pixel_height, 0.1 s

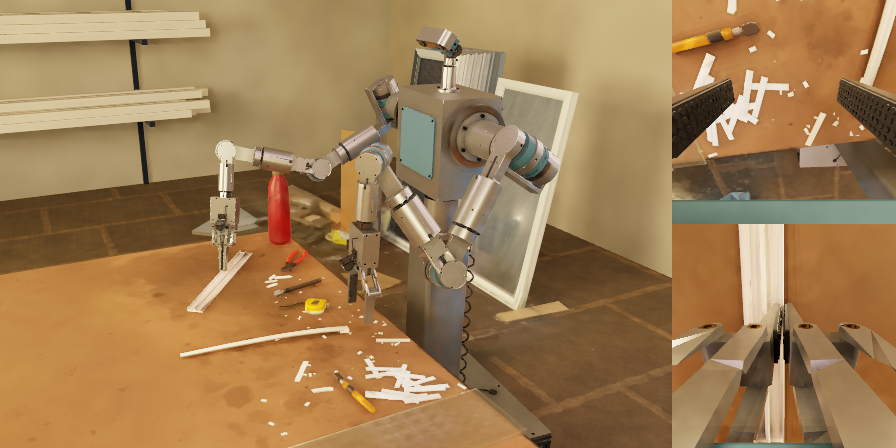R -351 838 1918, -5 97 -23, -98 0 21, 2. L 54 725 1385, -4 100 2, -33 -3 94, 92. Camera 859, 0 34 94, 100 0 0

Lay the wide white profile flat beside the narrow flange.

R223262032500500500498
